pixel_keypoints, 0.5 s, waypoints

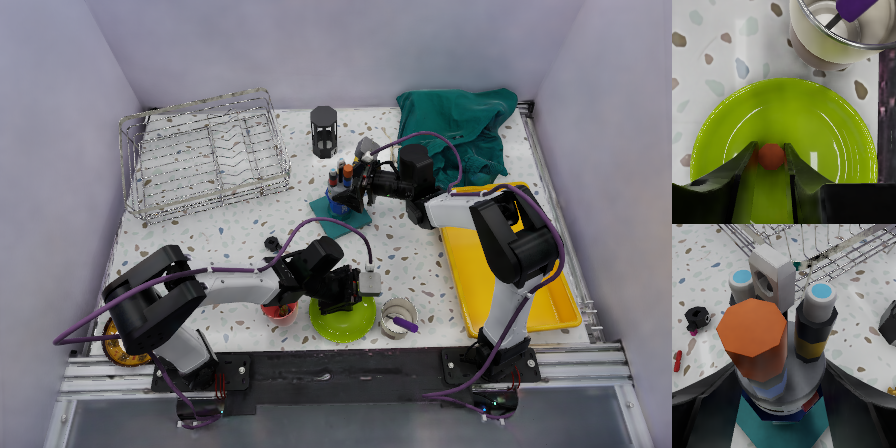R 8 -89 1003, -93 -18 32, 32 -82 47, 60. L 32 176 969, 71 32 62, 3 87 -49, 19. Camera 961, 0 -49 -87

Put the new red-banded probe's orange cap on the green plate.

R553456499496471493511418505 L475599500516637495514598506
